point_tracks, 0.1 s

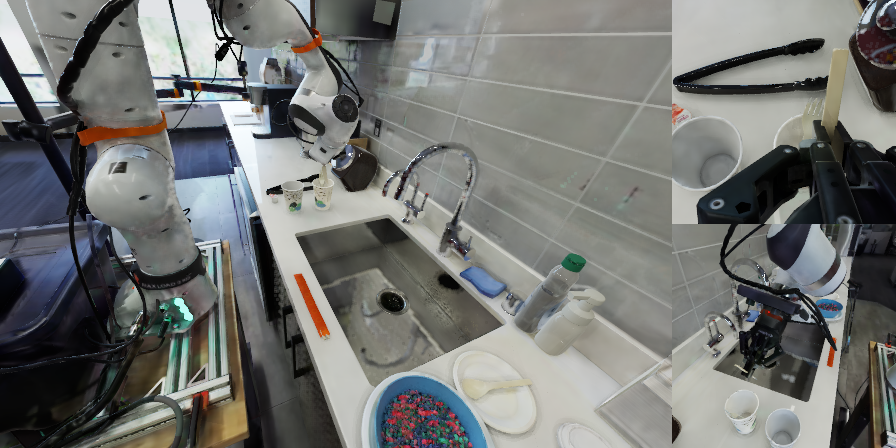R -44 -234 950, -20 12 97, 97 -14 22, 10. Camera 746, 5 -82 -57
0: (329.8, 147.3, 0.833)
1: (320.0, 160.9, 0.947)
2: (327.9, 160.2, 0.953)

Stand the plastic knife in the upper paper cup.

0: (329.7, 144.5, 0.850)
1: (321.4, 156.8, 0.965)
2: (326.6, 156.6, 0.969)
